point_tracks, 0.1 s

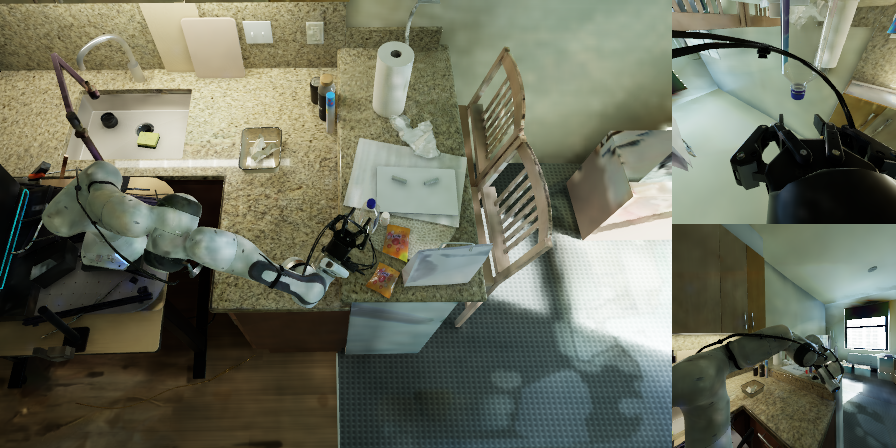R 82 -29 1511, 56 -83 0, -80 -55 26, 58. Camera 1641, 1 -45 -89
0: (340.5, 245.6, 1.511)
1: (371.4, 221.5, 1.501)
2: (351.8, 208.5, 1.522)

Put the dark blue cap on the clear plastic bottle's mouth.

0: (339.7, 246.0, 1.508)
1: (370.3, 221.3, 1.499)
2: (350.3, 208.6, 1.519)
